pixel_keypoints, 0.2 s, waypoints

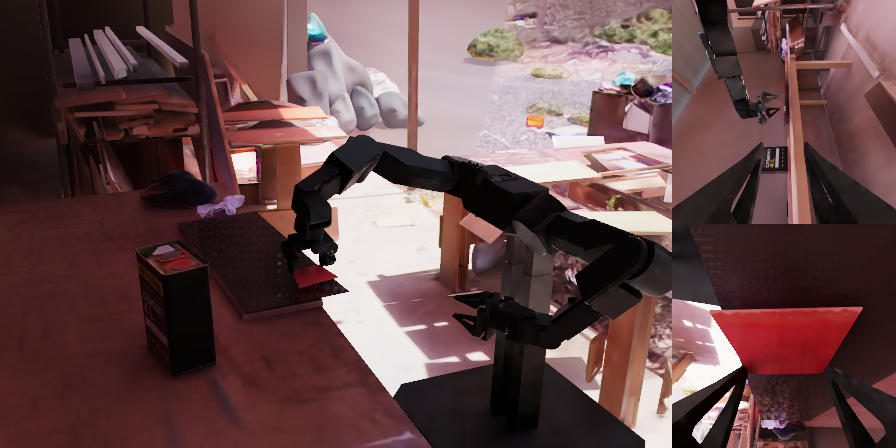R -76 108 1887, -14 82 56, -85 19 -49, 87. L 294 199 1756, -82 -20 53, 0 94 35, 45. Base. Camera 808, 0 -94 -34

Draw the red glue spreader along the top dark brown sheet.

R477505500488556499454568501 L668644500621644501622603499 B500500500
